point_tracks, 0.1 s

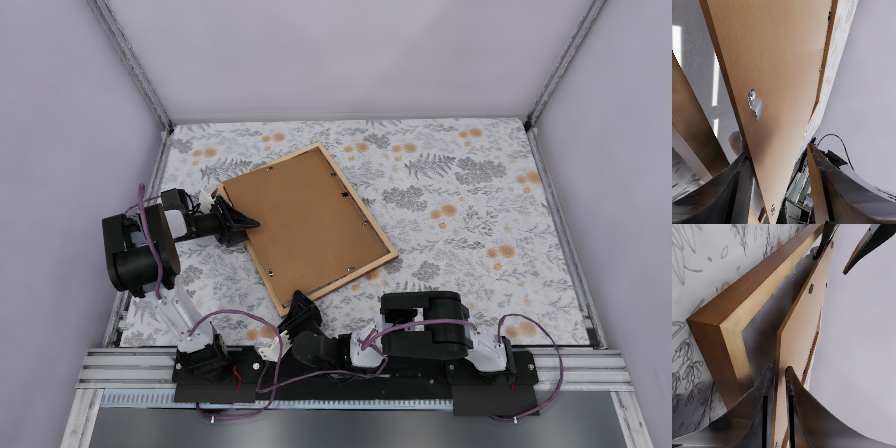R -96 177 955, -61 -49 63, -13 -72 -69, 9. L -218 10 1038, 79 -18 59, 37 -63 -69, 40. Camera 959, -2 -49 -87
0: (325.7, 330.9, 0.880)
1: (297.2, 301.4, 0.965)
2: (294.8, 294.2, 0.945)
10: (206.9, 236.8, 0.967)
11: (254.8, 220.4, 1.018)
12: (249.5, 234.7, 1.059)

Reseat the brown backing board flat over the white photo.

0: (324.7, 328.4, 0.877)
1: (296.3, 298.7, 0.962)
2: (294.2, 291.6, 0.943)
10: (207.9, 234.6, 0.970)
11: (256.3, 216.7, 1.010)
12: (252.0, 232.7, 1.058)
